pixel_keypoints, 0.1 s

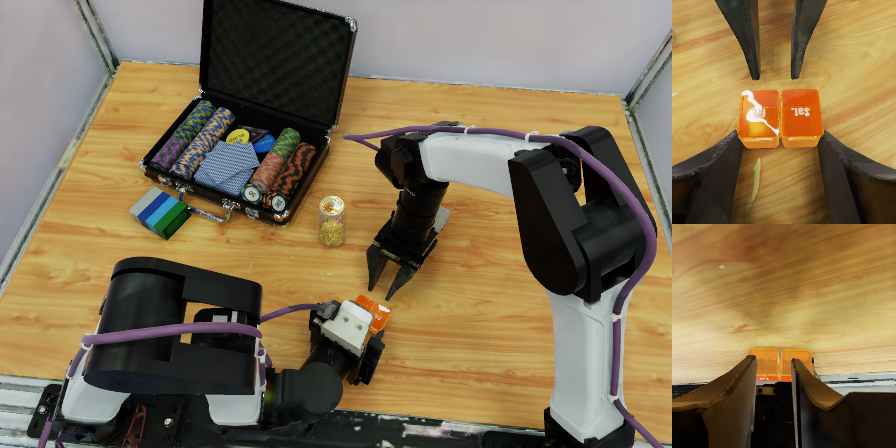R 76 98 766, -19 75 63, 84 45 -29, 25. L 41 154 739, 54 -59 60, 84 46 -30, 56. Camera 719, 0 -55 -84

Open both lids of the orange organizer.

R565517505534593499556612500 L483742501545668506507633501
